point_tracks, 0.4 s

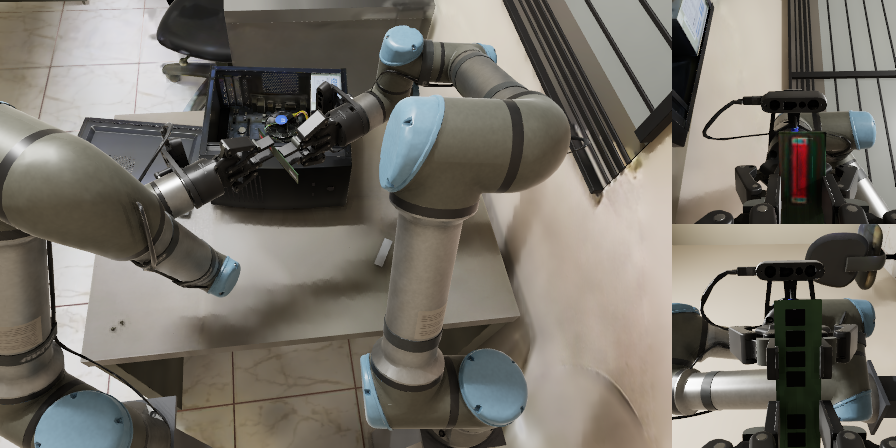R -95 -129 903, -79 50 -34, -7 49 87, 29. L -132 -146 909, 80 -50 35, 7 -49 -87, 29. Camera 1079, 6 -49 -87
0: (336.1, 129.4, 0.944)
1: (285.9, 148.5, 0.881)
2: (286.5, 164.2, 0.924)
10: (211.7, 177.2, 0.867)
11: (266.4, 140.0, 0.888)
12: (267.8, 156.2, 0.930)

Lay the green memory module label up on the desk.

0: (342.2, 126.4, 0.950)
1: (292.8, 142.3, 0.881)
2: (293.1, 163.4, 0.937)
10: (211.8, 177.2, 0.867)
11: (266.8, 144.9, 0.900)
12: (267.4, 151.6, 0.918)
